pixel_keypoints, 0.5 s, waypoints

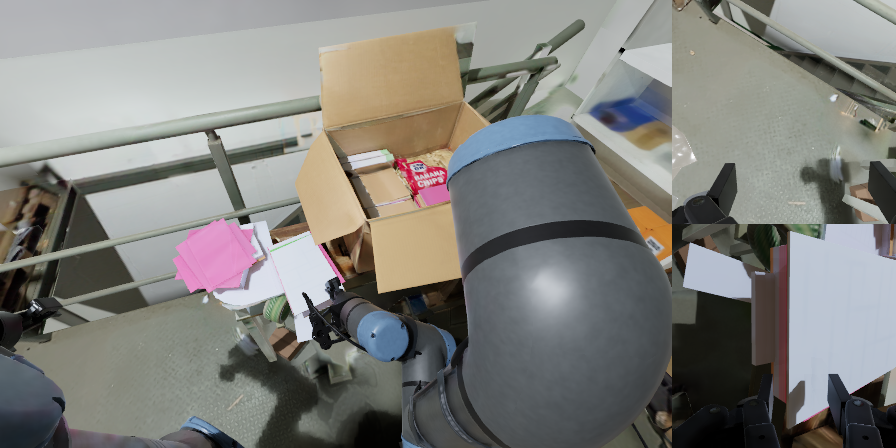R -9 191 804, -30 1 95, -36 -93 -10, 40. L -631 221 649, -30 25 92, 64 -66 39, 88. Camera 842, 0 -60 -80

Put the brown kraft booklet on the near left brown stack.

R513630535500618531494594525 L161663500227627500175688500
